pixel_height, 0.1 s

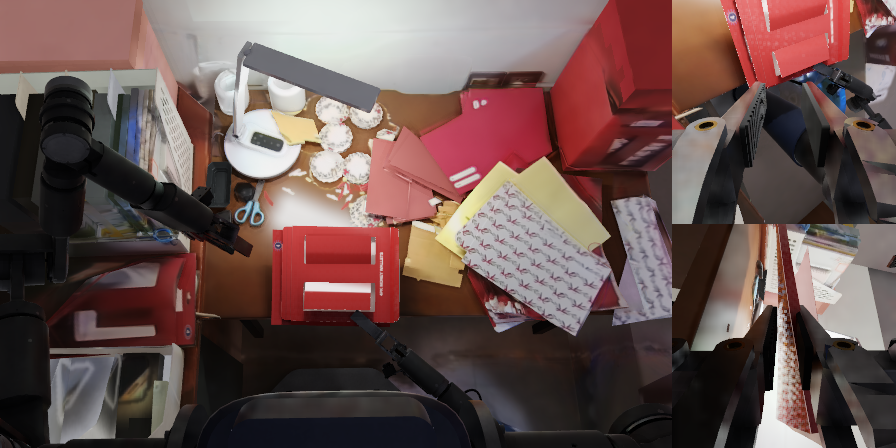R 48 1145 211, -76 -6 65, -7 -98 -17, 12. L -163 917 288, 48 87 -12, 83 -49 -27, 27. Camera 1205, 0 94 34, 100 0 0

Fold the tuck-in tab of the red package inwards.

R361314072510504495488 L241247292500500501502
